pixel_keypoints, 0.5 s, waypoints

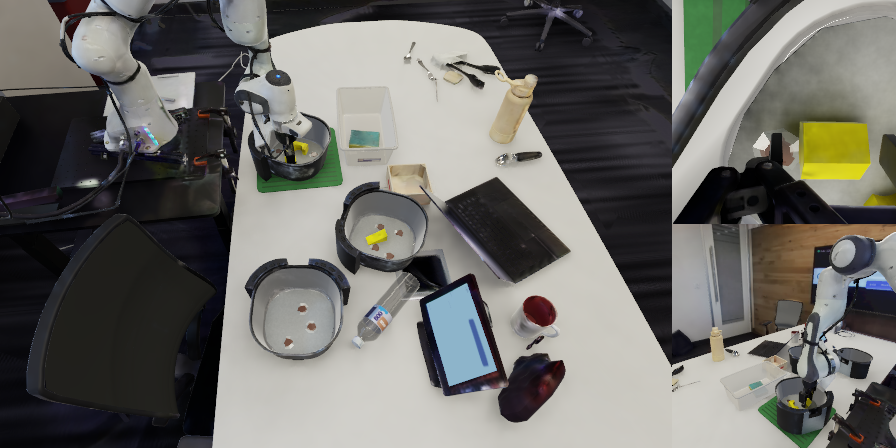R -161 -225 1443, 0 55 84, -21 -82 54, 65. Camera 1120, 0 -55 -83

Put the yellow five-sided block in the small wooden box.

R451368502455409513454403490
